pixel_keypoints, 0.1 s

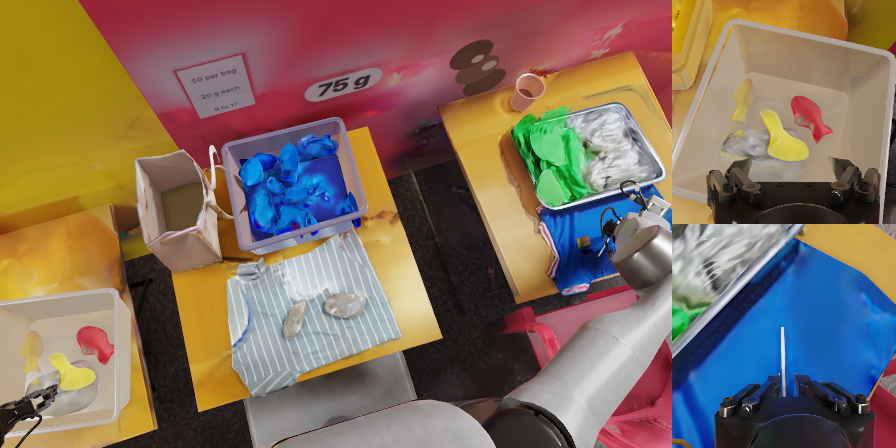R 721 30 1286, 32 3 95, 80 53 -28, 16. L -608 345 1001, -11 -4 99, 93 -36 9, 85. Camera 1256, 0 -31 -95

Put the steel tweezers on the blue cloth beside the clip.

R785516501766510502782523500 L169792500229738500176770500
